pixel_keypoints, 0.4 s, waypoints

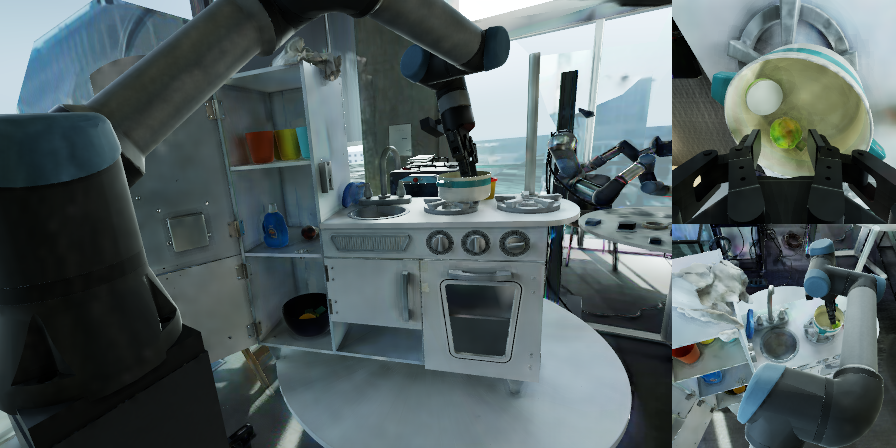R 320 -126 797, 13 98 -17, 66 4 75, 42. Camera 646, -10 -96 -24

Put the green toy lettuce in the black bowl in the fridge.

R624375495629441491639447498
